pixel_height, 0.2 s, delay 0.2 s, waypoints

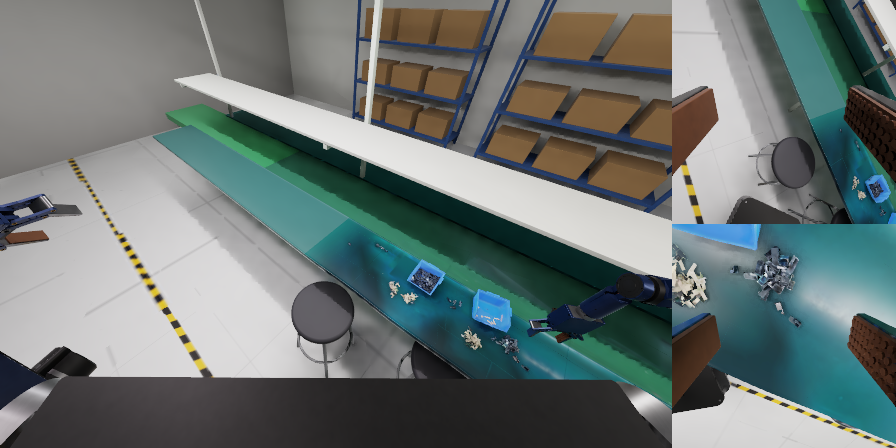R 688 799 277, 0 100 1, 97 0 -22, 75. L -529 308 315, 0 64 77, 81 -44 37, 75. Base. Camera 969, 0 70 71, 100 0 0

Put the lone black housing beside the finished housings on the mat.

R542340160499500500500 L061223660500500500500 B500500500
